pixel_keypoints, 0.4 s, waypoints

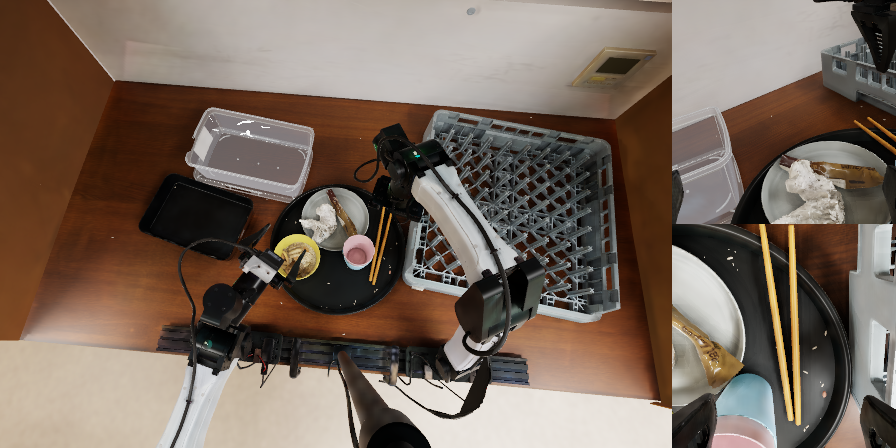R 134 -35 791, 0 27 96, 94 32 -9, 66. L -112 38 734, 55 -77 34, 81 58 0, 93. Camera 905, 1 -33 -94

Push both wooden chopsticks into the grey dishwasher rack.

R568442493540461496579478494 L414595500
